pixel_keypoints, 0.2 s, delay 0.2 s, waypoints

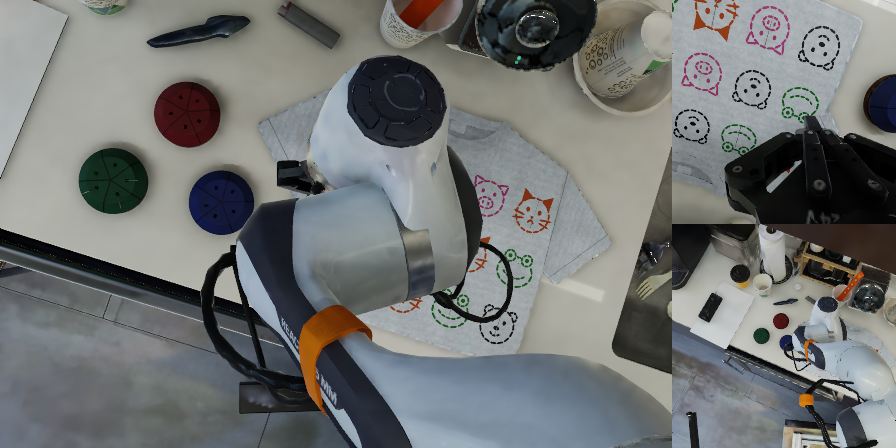R -11 -41 787, -15 13 98, -99 -3 -15, 2. Camera 1010, 15 -1 -99

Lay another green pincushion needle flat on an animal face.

R553435514533478508518473509
